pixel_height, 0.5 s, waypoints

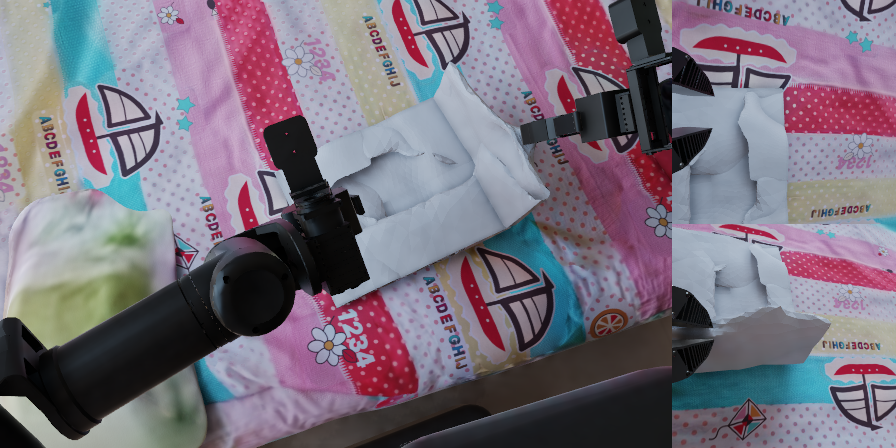R 269 735 367, -52 83 21, 83 43 36, 10. L -28 765 272, -9 88 47, 94 -9 34, 27. Camera 929, 0 95 31, 100 0 0

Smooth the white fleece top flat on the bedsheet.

R569127173496500511490 L316206164500500500501
